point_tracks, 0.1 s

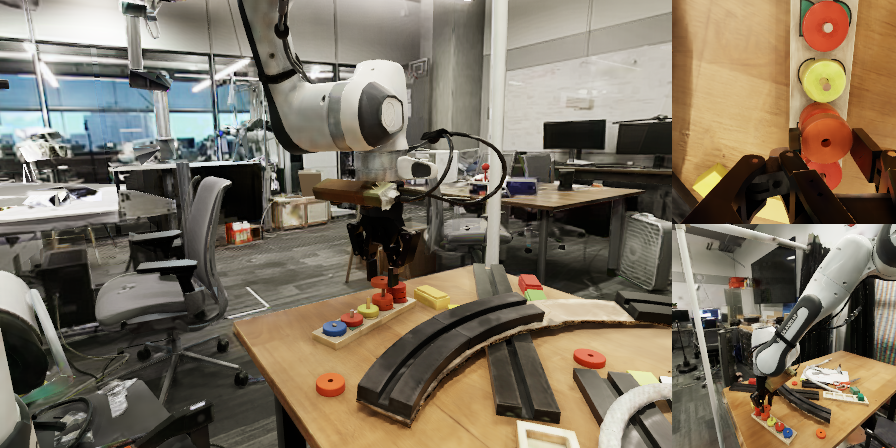R 79 92 697, 3 98 21, -72 -12 68, 37. Camera 305, -2 -98 -21
0: (381.9, 209.0, 0.673)
1: (395.8, 281.5, 0.678)
2: (369.2, 274.3, 0.717)

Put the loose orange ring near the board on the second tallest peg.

0: (382.1, 212.1, 0.676)
1: (387.0, 281.8, 0.694)
2: (377.6, 279.2, 0.708)
